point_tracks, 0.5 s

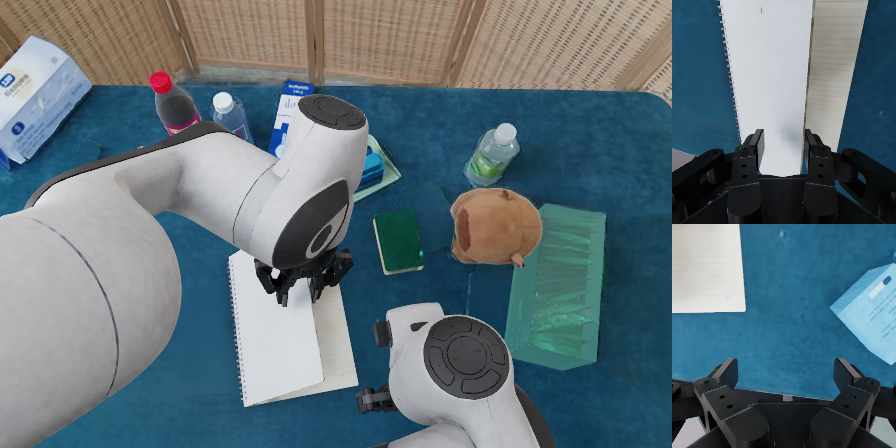R 100 245 707, -2 42 91, 99 -14 8, 85. L -55 102 738, -16 65 74, 96 -8 27, 35. Camera 855, 1 -41 -91
0: (422.2, 387.6, 0.598)
1: (370.9, 404.6, 0.703)
2: (443.7, 391.9, 0.711)
10: (308.2, 242.6, 0.648)
11: (316.9, 291.4, 0.745)
12: (280.0, 295.8, 0.730)

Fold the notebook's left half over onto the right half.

0: (426.1, 392.2, 0.594)
1: (374.6, 408.4, 0.700)
2: (447.9, 395.2, 0.708)
10: (361.0, 261.9, 0.706)
11: (345.3, 297.2, 0.809)
12: (313.8, 299.1, 0.785)
